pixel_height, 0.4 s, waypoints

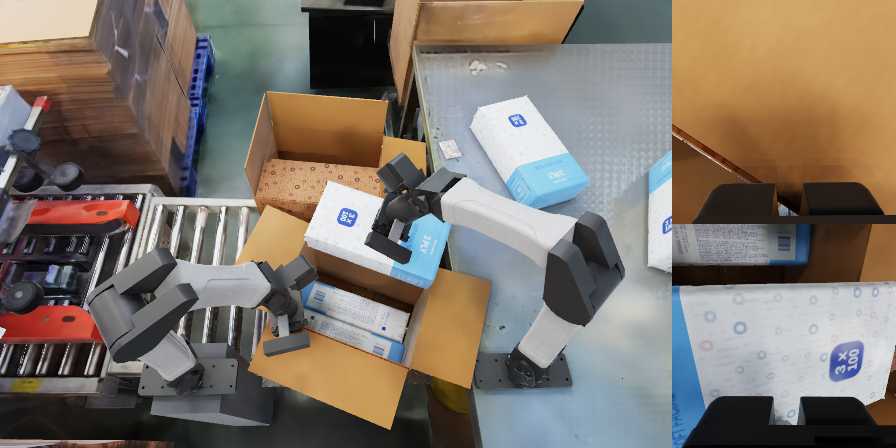R 119 783 471, -31 92 24, -87 -38 32, 0. L -98 932 288, 19 98 -6, -97 18 -19, 0. Camera 1212, 0 88 48, 100 0 0

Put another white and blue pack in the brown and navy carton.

R387207434498500501500 L294302288499498500500
